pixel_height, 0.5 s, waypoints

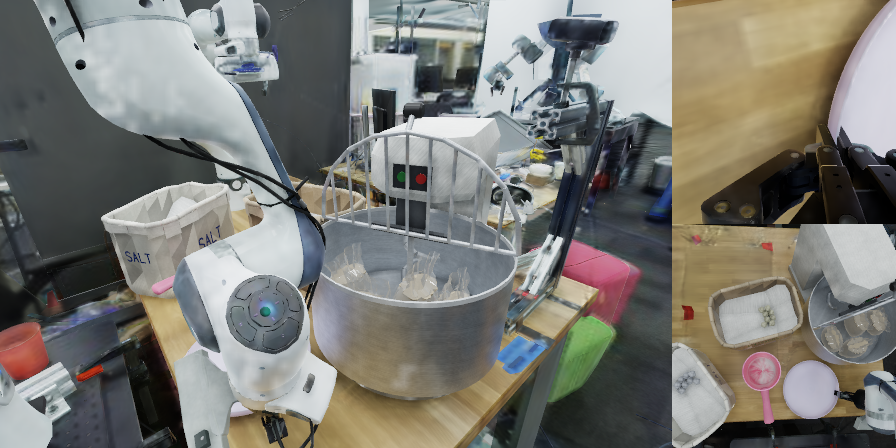R -138 491 379, -20 89 41, -40 -46 80, 6. Camera 508, -2 40 92, 100 4 0

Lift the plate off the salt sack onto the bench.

R264406018500499500514
